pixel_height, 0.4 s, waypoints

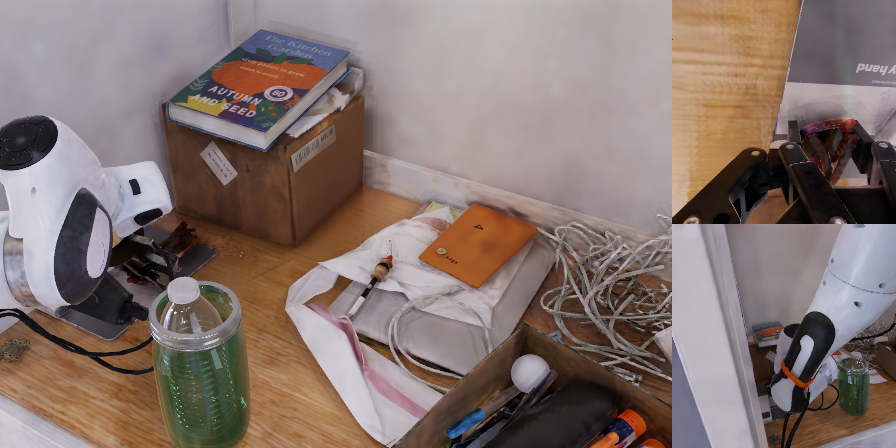R -249 646 822, 13 86 49, -92 -8 38, 39. Camera 666, 0 57 83, 100 0 0

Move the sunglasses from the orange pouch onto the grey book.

R158271017503501500462
